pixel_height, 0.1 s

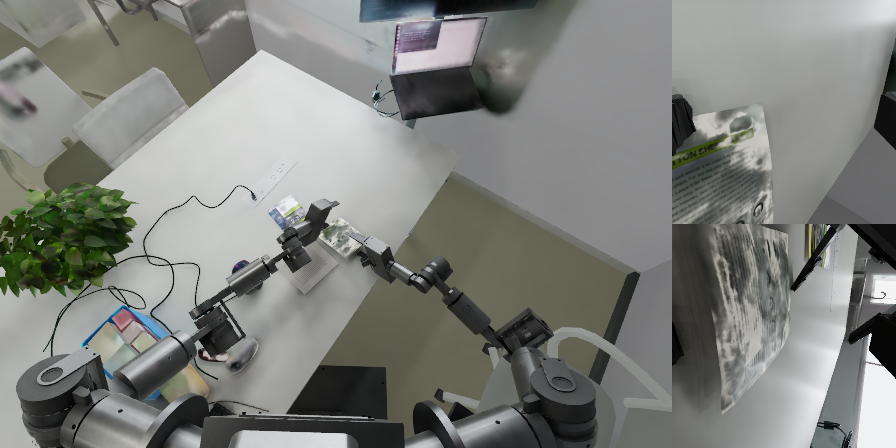R 84 1260 539, -63 44 64, -31 -90 31, 96. L -12 1269 670, 48 64 61, 38 -77 51, 95. Camera 1321, 1 90 44, 100 -1 0

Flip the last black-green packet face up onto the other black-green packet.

R354243061 L331214052500500500501
